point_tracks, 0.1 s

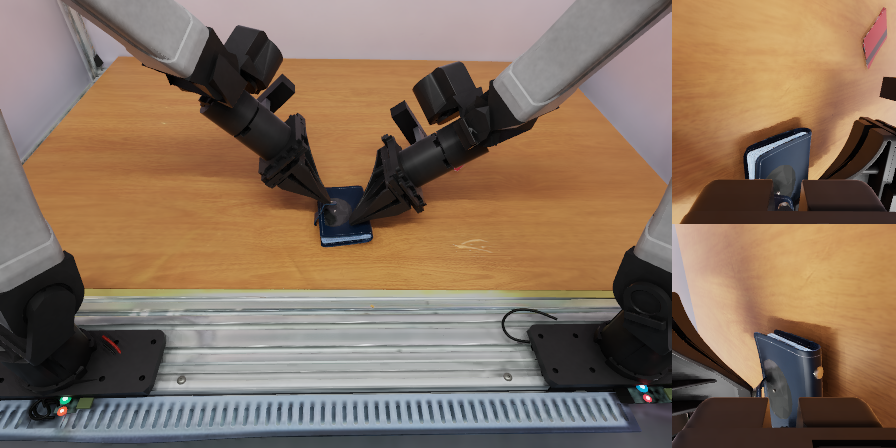R 30 -8 561, -81 42 41, 58 58 57, 0. L -18 -37 568, 67 47 57, 74 -51 -44, 0. Camera 425, 2 -70 -71
0: (434.6, 179.1, 0.512)
1: (353.0, 214.2, 0.555)
2: (360.8, 222.6, 0.566)
10: (258.0, 149.3, 0.499)
11: (328.7, 194.1, 0.563)
12: (318.6, 201.7, 0.572)

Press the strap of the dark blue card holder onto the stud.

0: (435.0, 181.4, 0.514)
1: (354.6, 217.1, 0.559)
2: (362.6, 225.2, 0.570)
10: (263.3, 155.1, 0.508)
11: (333.2, 198.9, 0.570)
12: (323.1, 206.6, 0.579)
